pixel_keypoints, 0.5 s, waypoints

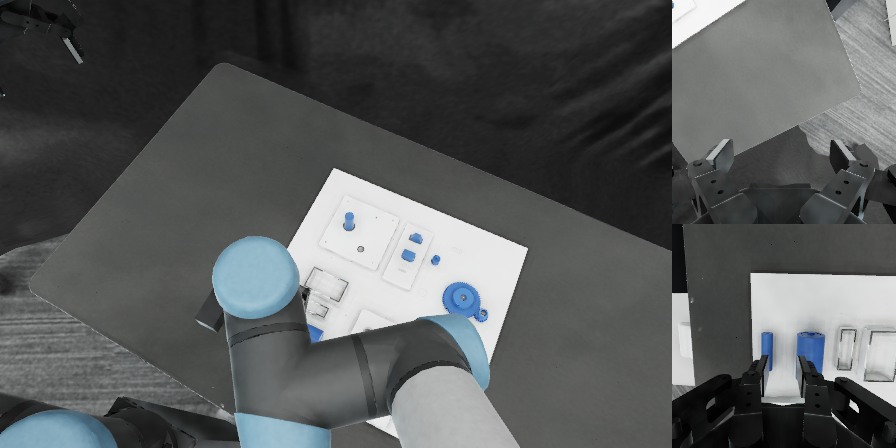R -74 171 674, 0 44 90, 44 -81 39, 27. L -344 -175 531, 0 44 90, -83 50 -25, 85. Camera 766, 0 -43 -90

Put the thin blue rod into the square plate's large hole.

R436672484439719488453678485 L135137500160301501245246499
